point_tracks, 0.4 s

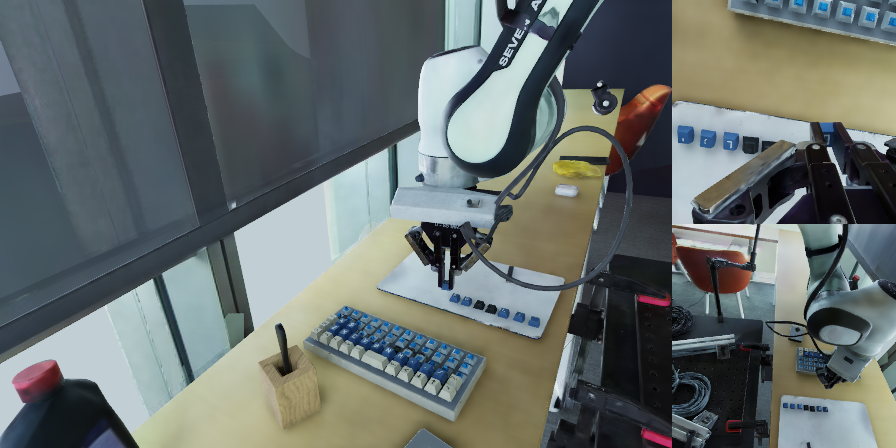R 181 90 665, 9 91 41, -90 -11 43, 13. Camera 450, -9 -91 -41
0: (448.7, 211.9, 0.615)
1: (457.4, 281.2, 0.658)
2: (436.6, 277.8, 0.672)

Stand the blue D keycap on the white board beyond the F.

0: (438.3, 210.8, 0.673)
1: (442.8, 274.6, 0.717)
2: (431.8, 271.8, 0.728)
